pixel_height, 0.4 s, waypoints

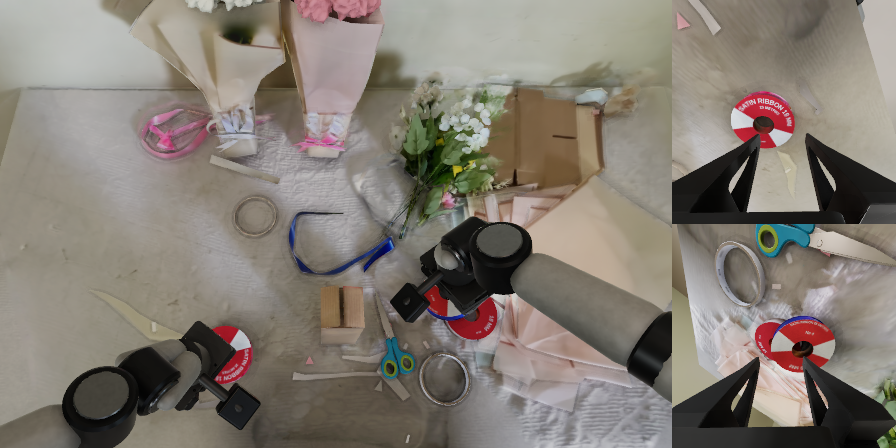R 222 687 139, 29 92 -26, -50 37 78, 54. L -180 705 28, 0 100 -1, -60 -1 -80, 54. Camera 764, 3 93 36, 100 -3 0

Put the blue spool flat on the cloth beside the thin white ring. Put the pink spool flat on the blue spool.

R458301050502500502501 L211368025501500500501
